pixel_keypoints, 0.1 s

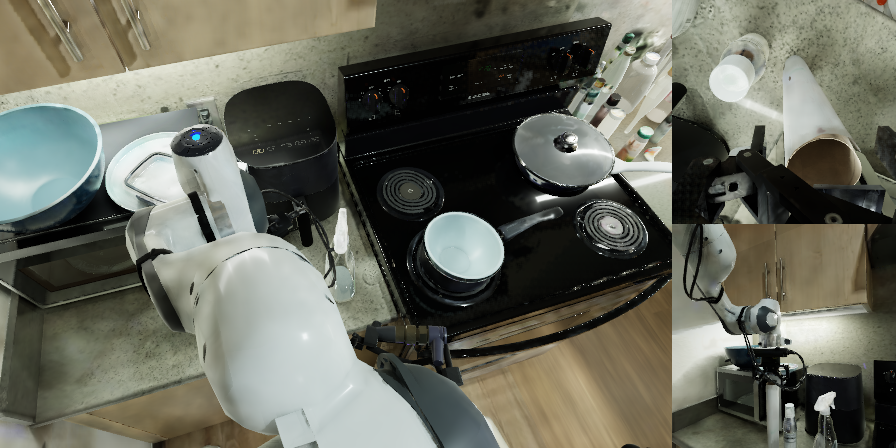R -198 61 848, -4 50 86, -75 56 -36, 80. Camera 1007, 0 -54 -84

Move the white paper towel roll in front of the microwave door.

R392499510421522508383562512
